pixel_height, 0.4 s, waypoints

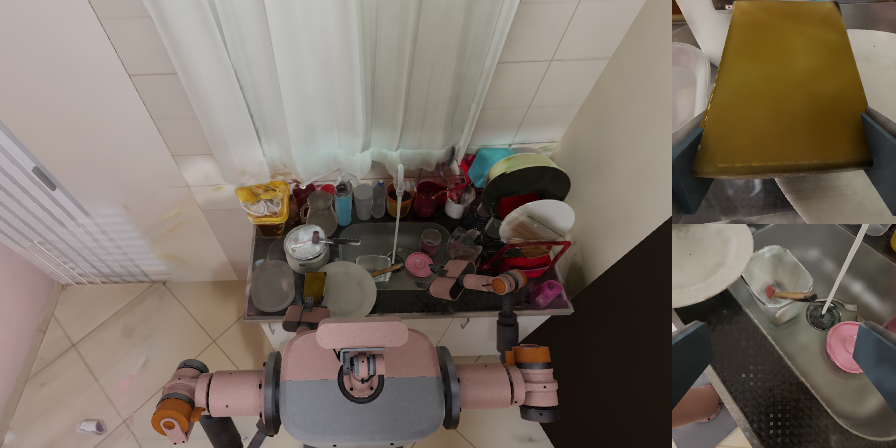R 275 1241 598, -55 71 45, 63 0 78, 78. L -118 1317 550, 9 54 84, 99 -1 -10, 59. Camera 1504, -2 84 55, 100 3 0

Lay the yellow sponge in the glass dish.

R426276263500500500500 L283297159491475501485
